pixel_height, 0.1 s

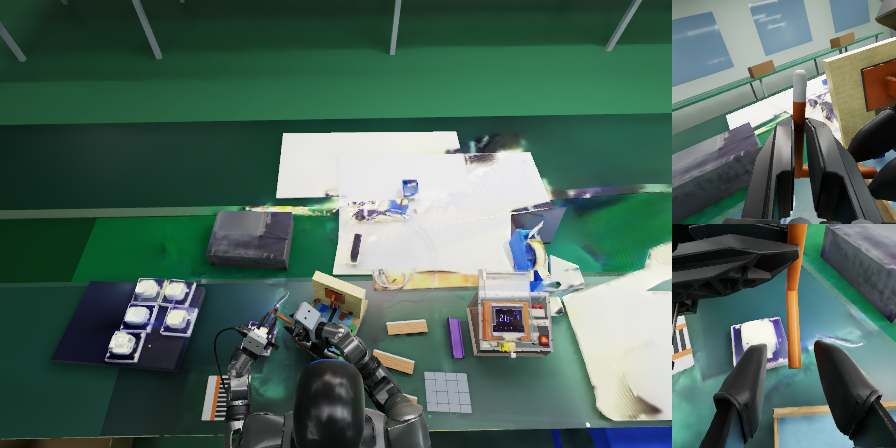R -136 1030 390, -84 39 38, 43 5 90, 31. L -173 984 399, 47 -15 87, 86 30 -41, 7. Camera 1178, -1 82 57, 100 1 0

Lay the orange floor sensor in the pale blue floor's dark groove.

R289321145501501499501 L274313194500500500493
